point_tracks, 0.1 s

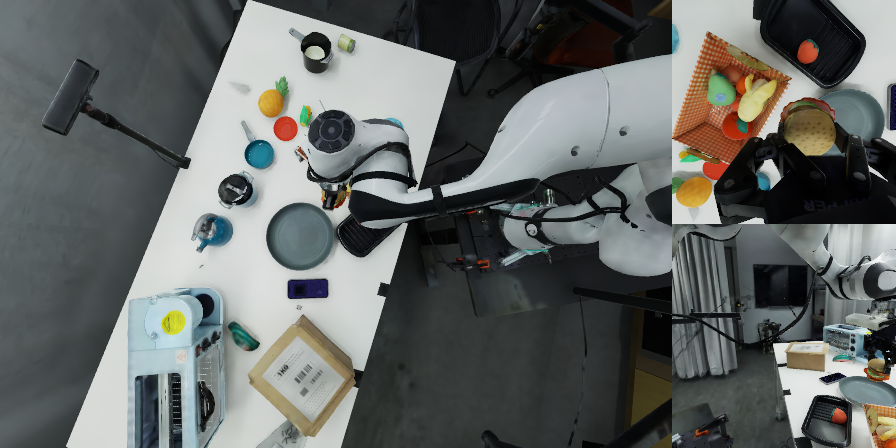R -7 -93 682, 0 13 99, -21 97 -13, 65. Camera 886, 0 -10 -99
0: (333.1, 179.3, 0.563)
1: (336.5, 178.5, 0.688)
2: (330.4, 206.3, 0.677)

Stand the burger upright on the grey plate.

0: (317.9, 194.3, 0.573)
1: (322.7, 196.3, 0.695)
2: (319.7, 210.9, 0.690)
